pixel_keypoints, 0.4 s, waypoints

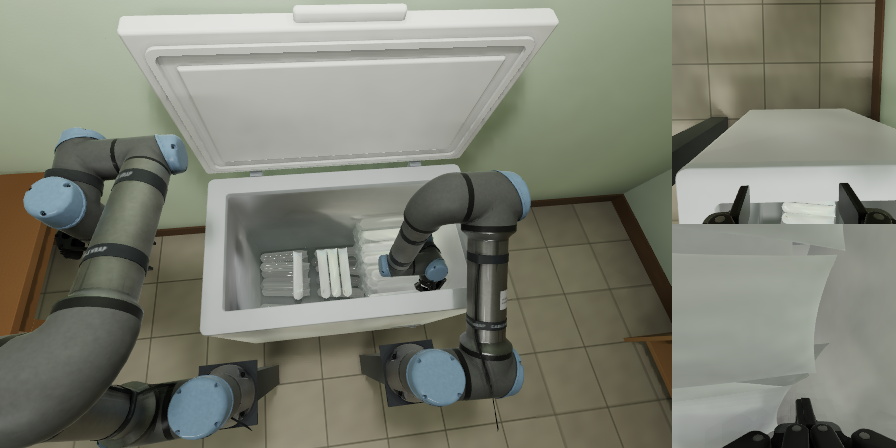R 397 291 1274, 29 79 54, 95 -31 -6, 0. L -473 81 784, -5 39 92, -10 -92 38, 64. Camera 1688, 5 -38 -92

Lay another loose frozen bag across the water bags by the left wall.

R594574498589606499592606500 L287524500317526498313570502
